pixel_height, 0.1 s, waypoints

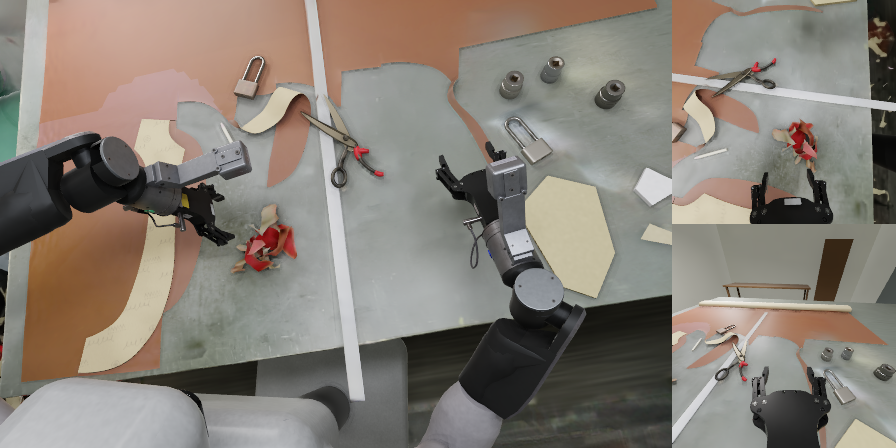R 125 701 316, -23 27 93, 97 0 24, 70. L -303 741 244, 23 97 7, 28 1 -96, 70. Camera 852, -12 95 29, 99 13 0

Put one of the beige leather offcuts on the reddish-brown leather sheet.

L229214104503546507482
